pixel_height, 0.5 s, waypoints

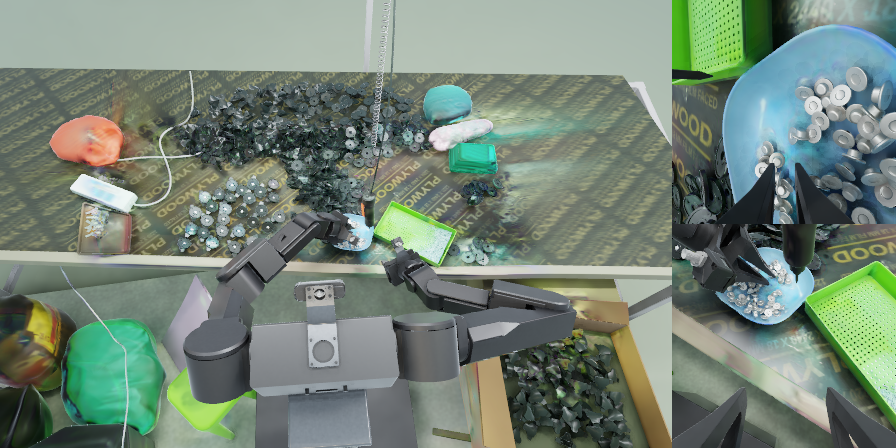R 149 1154 523, -36 67 65, 87 -1 49, 54. L 28 1247 679, 60 74 32, -40 62 -67, 13. Camera 1278, -2 87 49, 100 2 0

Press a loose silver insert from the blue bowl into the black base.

R392259124500500500501 L352229031500500500501
